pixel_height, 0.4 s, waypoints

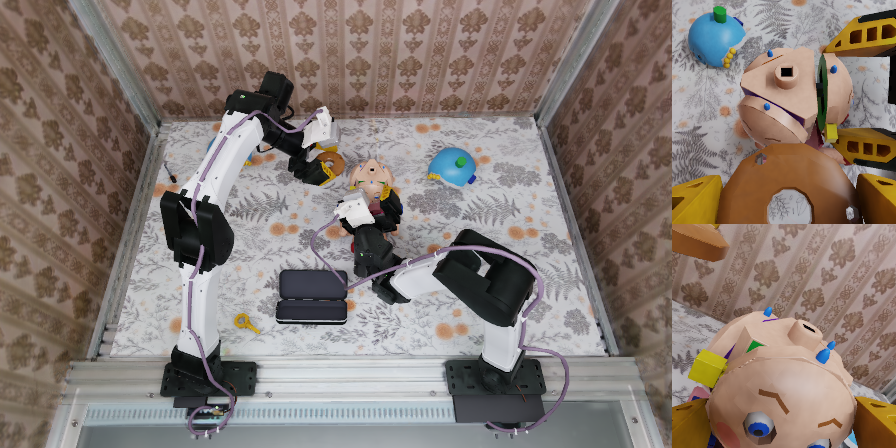R 57 786 518, 7 2 100, 86 -50 -5, 70. L -30 729 567, 76 65 -4, -5 0 -100, 67. Camera 958, -2 87 49, 100 3 0

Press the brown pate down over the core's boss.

R371193171501499501459 L331162229500500500460
